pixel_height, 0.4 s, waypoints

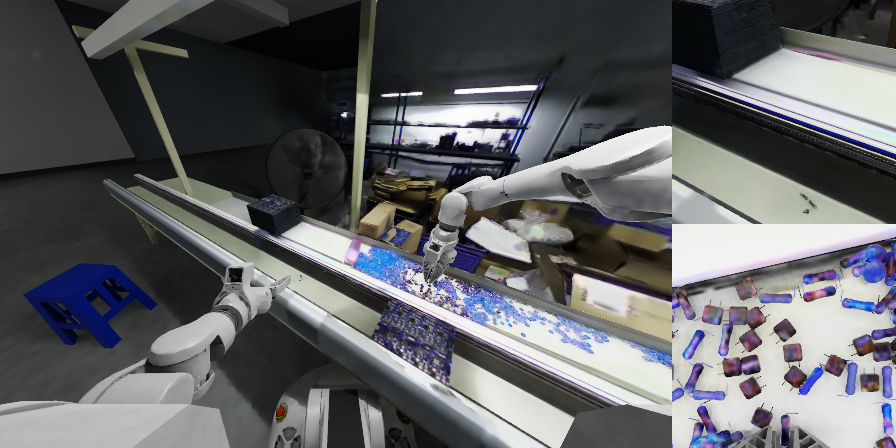R 372 567 534, 0 100 0, -70 0 71, 7. L -212 453 428, 0 46 89, 100 0 0, 118. Base. Camera 709, 0 51 86, 100 0 0

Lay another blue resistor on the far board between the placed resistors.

R429279140500500500501 L269278256500500500500 B500500500
